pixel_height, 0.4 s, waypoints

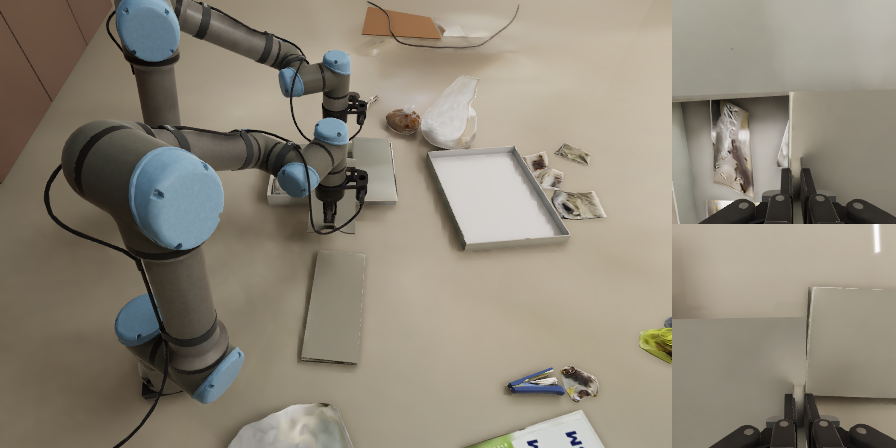R -14 859 758, 0 100 0, -4 0 -100, 9. L -3 857 1066, 0 100 0, -5 0 -100, 9. Camera 977, 0 75 66, 100 0 0

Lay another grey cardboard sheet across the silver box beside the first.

R331189114500497500491 L333126117500497500491
